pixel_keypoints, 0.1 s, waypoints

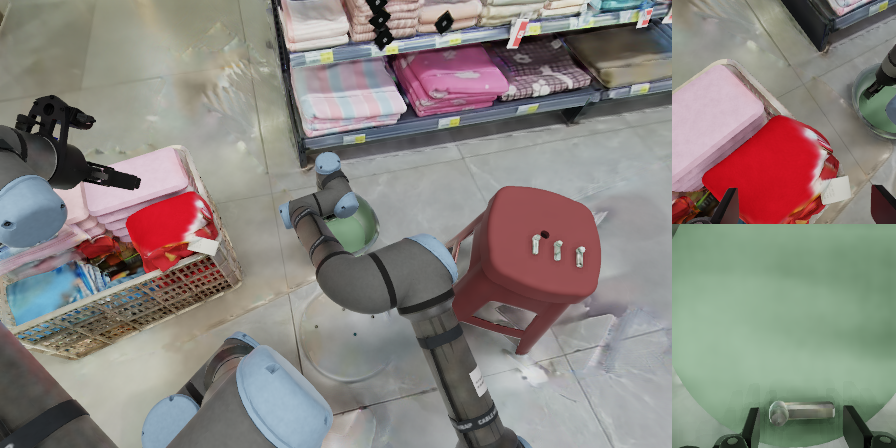R -23 -26 1324, 0 49 87, -93 32 -18, 59. L -422 -88 702, 14 3 99, 96 24 -14, 87. Camera 1171, 0 -49 -87

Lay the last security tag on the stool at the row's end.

R493467509502488507485497509 L231415500310441499260423501
